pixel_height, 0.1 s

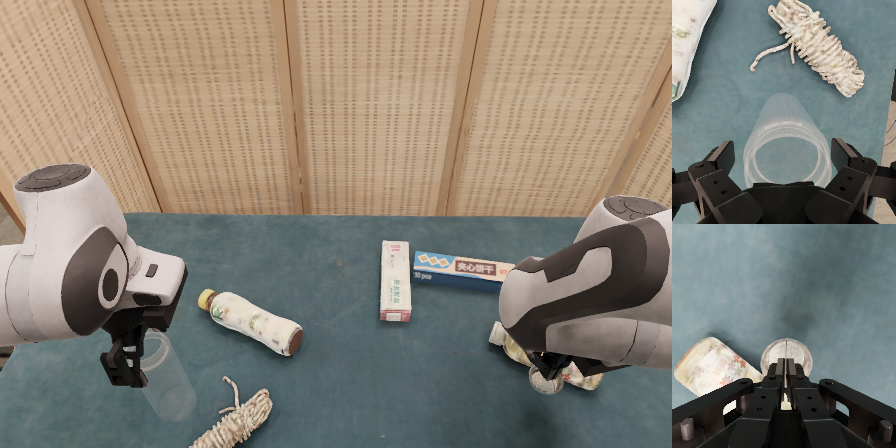R 323 644 358, 2 100 -1, -98 2 -22, 2. L -291 591 359, 0 100 -1, -2 -1 -100, 85. Camera 750, -1 68 74, 100 2 0

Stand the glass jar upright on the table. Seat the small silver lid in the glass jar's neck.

R551369106500500500498 L151357156502499500460
